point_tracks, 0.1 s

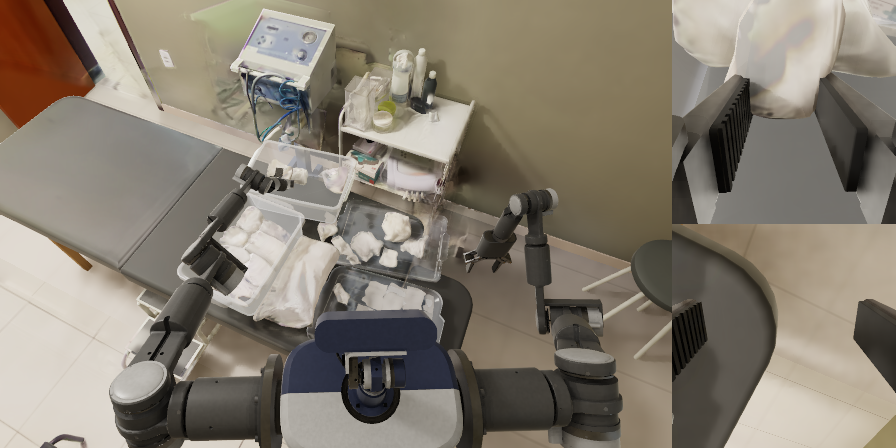R 463 148 1290, 0 59 81, 100 -1 0, 75. L -203 -161 1555, 3 -13 99, 99 12 -2, 32. Camera 1276, -2 -56 -83
0: (492.1, 250.1, 1.193)
1: (465.6, 270.4, 1.290)
2: (495.2, 270.1, 1.290)
10: (277.8, 183.4, 1.436)
11: (290.0, 183.1, 1.554)
12: (276.7, 181.5, 1.555)

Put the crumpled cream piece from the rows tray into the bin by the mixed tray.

0: (492.1, 250.2, 1.193)
1: (465.6, 270.4, 1.290)
2: (495.2, 270.2, 1.290)
10: (276.5, 184.2, 1.440)
11: (284.5, 183.4, 1.559)
12: (279.4, 182.8, 1.559)
